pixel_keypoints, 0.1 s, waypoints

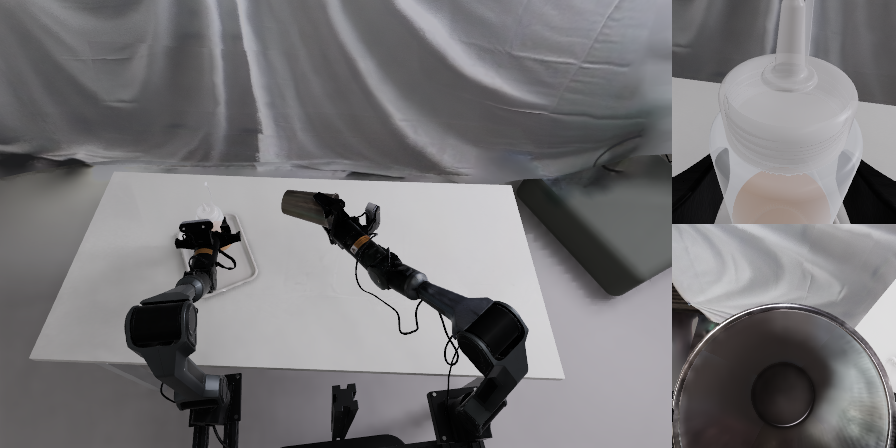R -32 -35 911, -64 -61 47, 9 55 83, 83. L -341 -2 1042, -14 -61 78, 99 -11 9, 63. Camera 1033, 1 -54 -84

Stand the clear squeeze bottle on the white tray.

R518527494483468508485490472 L370549506384505505368507509
